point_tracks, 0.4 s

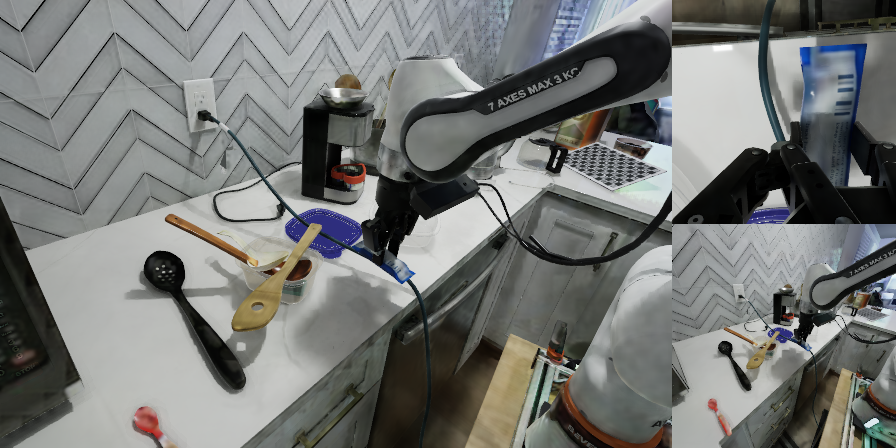R 94 58 698, -9 85 52, -74 29 -60, 40. Camera 496, 7 -85 -52
0: (396.5, 198.5, 0.636)
1: (395.9, 249.5, 0.717)
2: (374.8, 260.6, 0.680)

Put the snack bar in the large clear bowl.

0: (410.8, 172.0, 0.669)
1: (403.5, 226.7, 0.737)
2: (396.5, 229.7, 0.726)
